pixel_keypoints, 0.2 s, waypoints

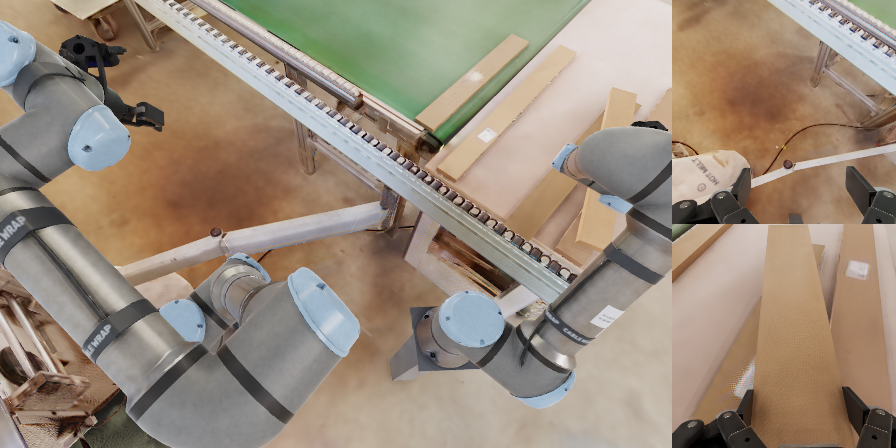R 868 -205 1113, 30 -14 94, 89 40 -23, 82. L -407 -197 724, -2 2 100, 100 -6 2, 88. Camera 962, -1 -48 -88

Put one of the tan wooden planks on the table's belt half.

R787398506759395501780405509
